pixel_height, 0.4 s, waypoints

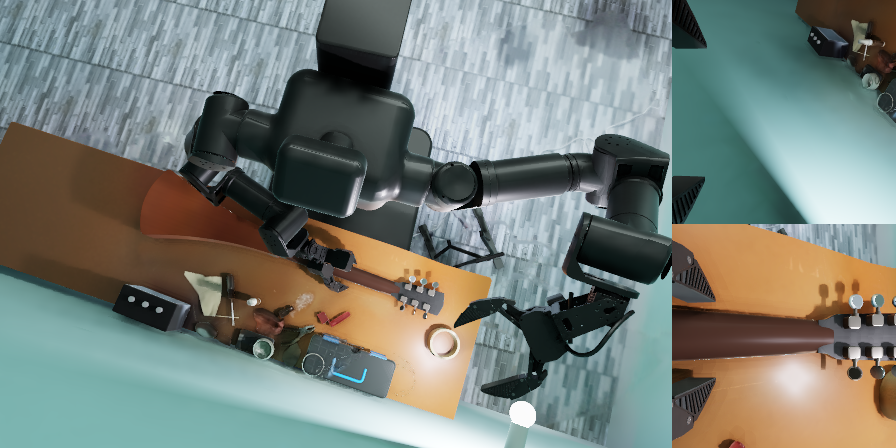R 39 1480 101, 52 83 -19, -33 -1 -94, 72. L 214 861 -89, -84 42 -33, 37 0 -93, 108. Camera 1494, 0 99 17, 100 0 0

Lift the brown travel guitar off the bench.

R349274006501501499498 L459360633
